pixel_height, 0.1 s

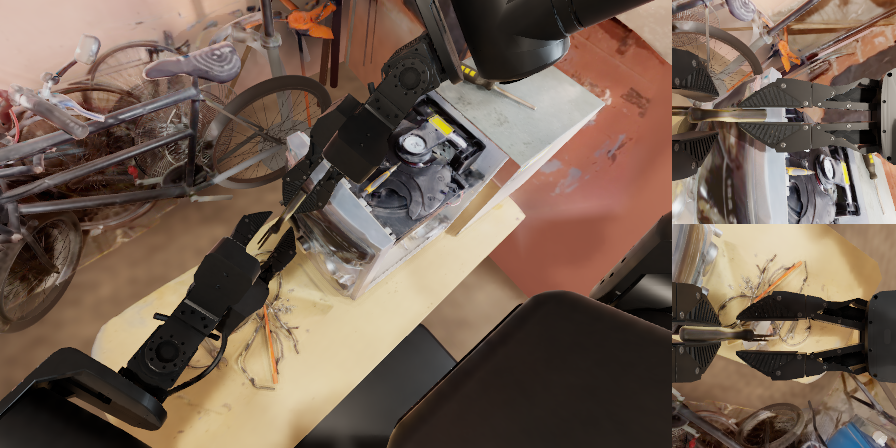R -60 445 244, -53 83 -19, -79 -39 48, 14. L -94 463 205, 24 52 82, 78 39 -48, 34. Camera 816, 0 91 42, 100 0 0

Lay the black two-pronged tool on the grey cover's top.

R297200371500500500486 L276229352500500500502
